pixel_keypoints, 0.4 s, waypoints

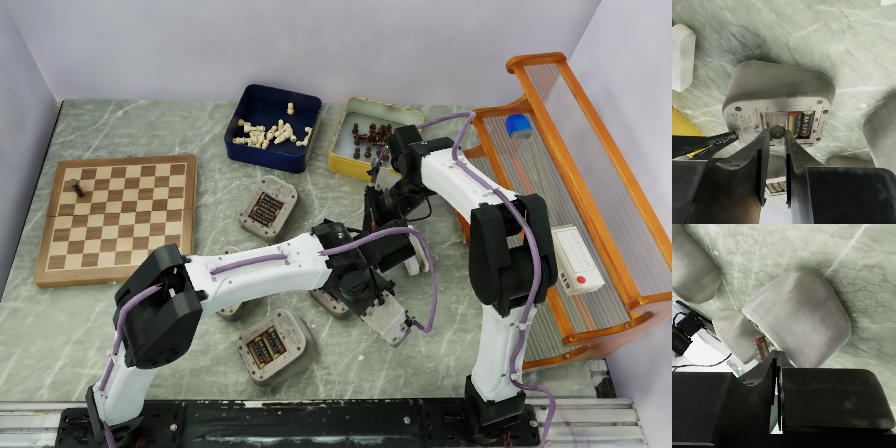R 49 49 1004, -59 54 61, 81 31 51, 0. L 28 110 964, 20 35 91, -68 72 -13, 14. Camera 968, 5 -51 -86

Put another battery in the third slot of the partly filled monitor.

R571493522528543525537547524 L504568520512601518519589517
